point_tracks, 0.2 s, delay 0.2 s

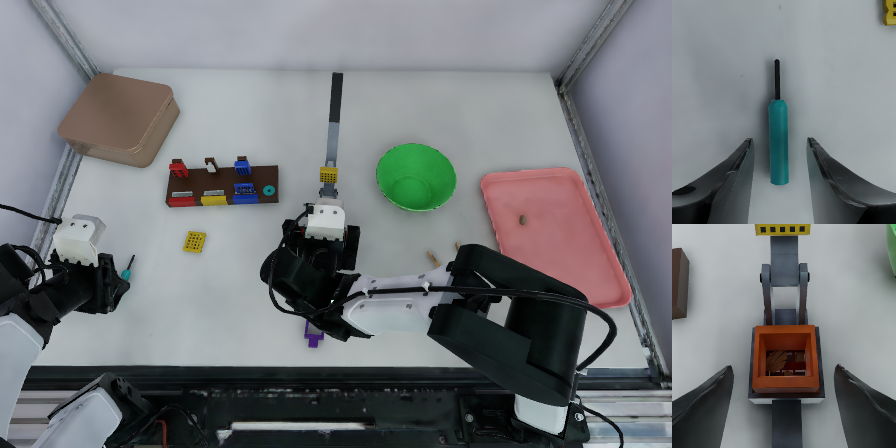R -21 9 731, 8 -75 66, 100 9 -3, 69. L -397 101 696, 11 -31 95, 99 16 -6, 38. Camera 715, 2 -44 -90
0: (317.5, 283.2, 0.652)
1: (301.4, 226.8, 0.733)
2: (348.6, 231.1, 0.730)
10: (61.0, 316.5, 0.583)
11: (128.5, 283.5, 0.695)
12: (97.6, 278.0, 0.698)

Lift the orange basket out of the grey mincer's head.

0: (317.5, 283.2, 0.652)
1: (311.0, 227.7, 0.732)
2: (338.9, 230.2, 0.731)
10: (61.0, 316.5, 0.583)
11: (128.4, 283.4, 0.695)
12: (97.8, 278.0, 0.698)
